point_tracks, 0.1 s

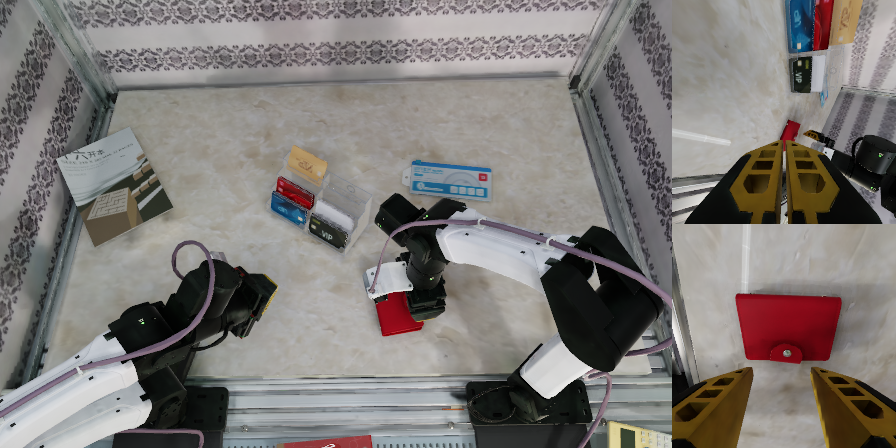R 145 129 940, -1 52 85, -20 -84 51, 56. L -110 111 873, 54 -17 82, 42 -79 -44, 0. Camera 942, -4 -49 -87
0: (426.9, 264.9, 0.837)
1: (422.2, 314.5, 0.920)
2: (410.6, 276.4, 0.959)
10: (219.1, 312.5, 0.774)
11: (273.0, 285.8, 0.869)
12: (268.6, 294.5, 0.877)

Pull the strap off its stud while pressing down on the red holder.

0: (426.8, 267.1, 0.852)
1: (420.4, 314.5, 0.937)
2: (409.5, 276.7, 0.974)
10: (219.2, 312.5, 0.774)
11: (273.1, 285.8, 0.869)
12: (268.7, 294.6, 0.877)
